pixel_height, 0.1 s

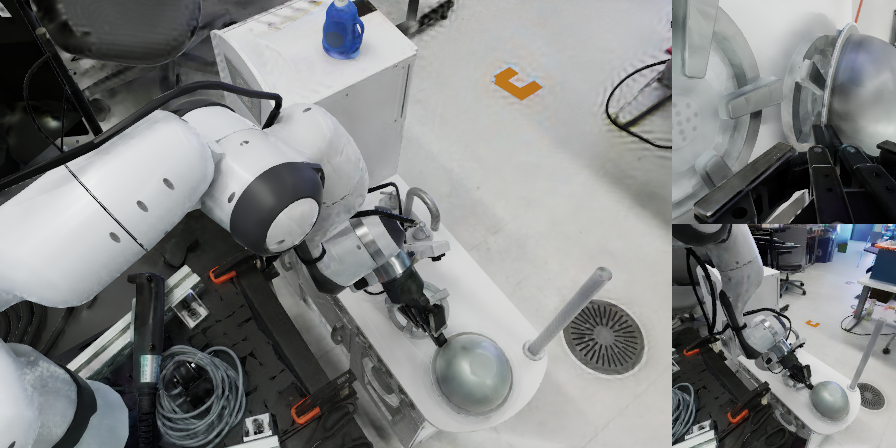R 202 1058 378, 55 58 -60, 39 -81 -43, 4. Camera 1113, 0 86 52, 100 0 0

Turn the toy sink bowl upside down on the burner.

R439340041505499505496
